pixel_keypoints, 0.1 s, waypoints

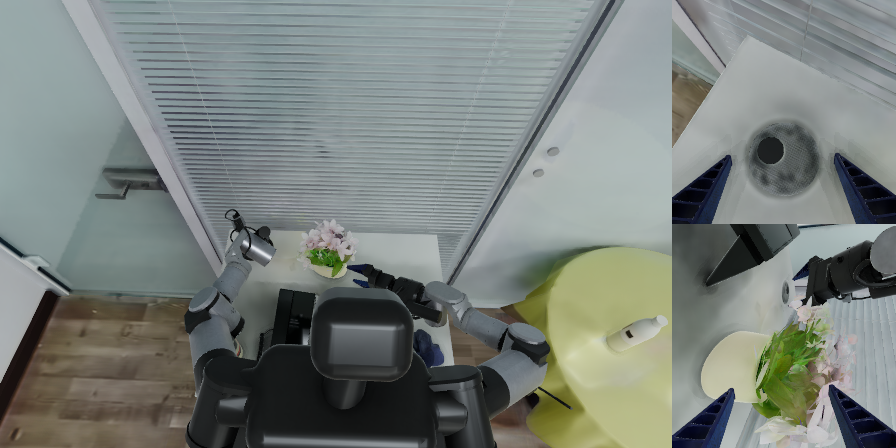R 52 164 1259, -85 -15 51, -30 -65 -70, 75. L -320 85 1440, -28 2 96, 88 -40 26, 84. Camera 1278, 1 -55 -83

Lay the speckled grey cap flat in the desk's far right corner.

R550588501520589504512562498 L416538502427528502400544502
